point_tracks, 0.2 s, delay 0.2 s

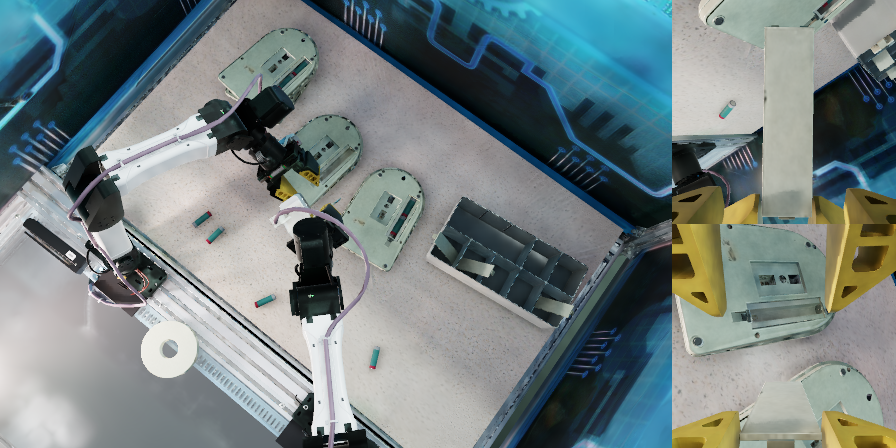R -32 -17 1113, 2 -61 80, 77 -50 -39, 28. L -61 -71 1130, 64 61 46, 77 -51 -38, 45. Camera 1281, 0 -22 -98
0: (317.1, 254.7, 1.017)
1: (310.5, 221.4, 1.122)
2: (329.0, 209.2, 1.103)
10: (263.8, 148.2, 1.074)
11: (317.8, 179.7, 1.117)
12: (293.5, 197.1, 1.142)

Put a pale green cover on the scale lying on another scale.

0: (316.8, 253.8, 1.019)
1: (311.1, 220.4, 1.124)
2: (327.4, 209.5, 1.107)
10: (264.2, 148.1, 1.076)
11: (317.8, 179.7, 1.120)
12: (293.3, 197.3, 1.144)
